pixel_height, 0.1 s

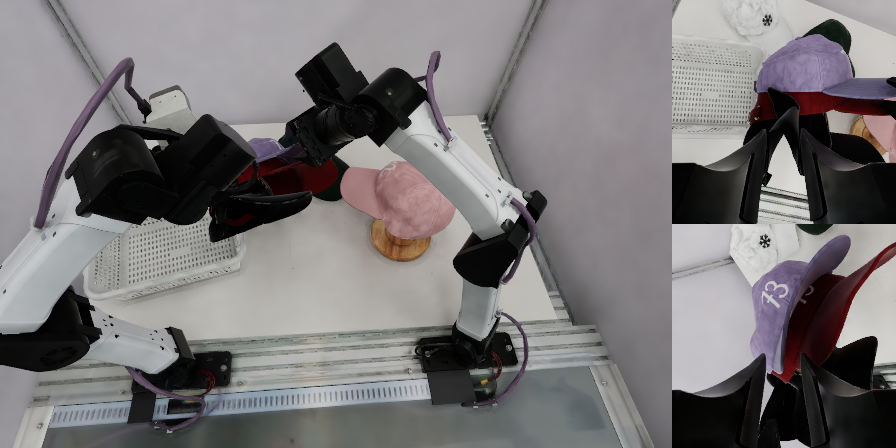R -72 484 492, -38 72 58, 51 69 -52, 32. L -200 462 394, -19 51 84, 93 -18 32, 30. Camera 841, 0 84 55, 100 0 0

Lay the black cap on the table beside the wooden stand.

R297148347494495498499 L214179377499500502470
